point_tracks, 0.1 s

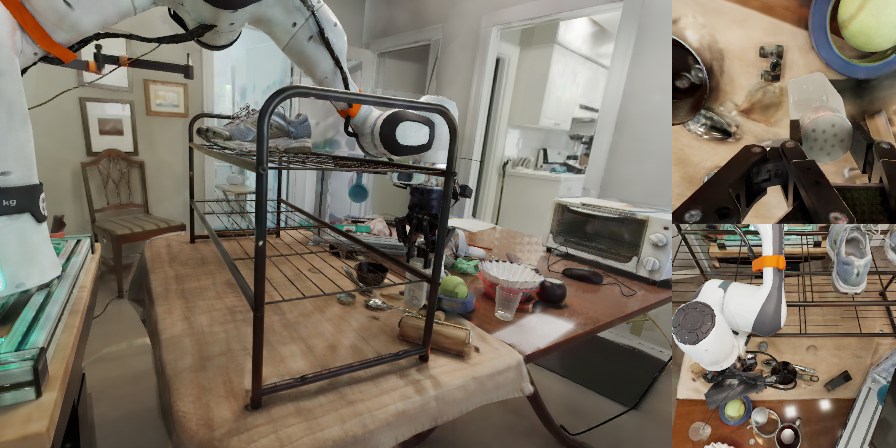R 185 83 805, -7 98 20, 72 19 -67, 40. Camera 358, 7 -97 -23
0: (425.5, 208.0, 0.781)
1: (407.3, 257.5, 0.825)
2: (430.9, 264.5, 0.784)

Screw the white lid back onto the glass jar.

0: (426.6, 209.8, 0.777)
1: (415.1, 261.3, 0.810)
2: (422.2, 264.1, 0.794)
